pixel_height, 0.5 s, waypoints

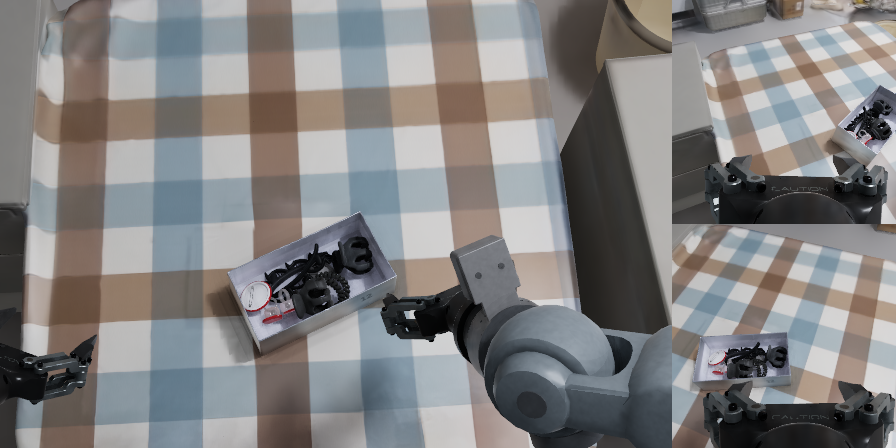R 98 953 325, -20 82 53, 93 -2 38, 94. L -286 941 273, 21 75 63, 95 0 -32, 90. Camera 1171, 0 93 38, 100 0 0

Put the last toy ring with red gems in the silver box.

R452284233500509503501 L054325230500500500501
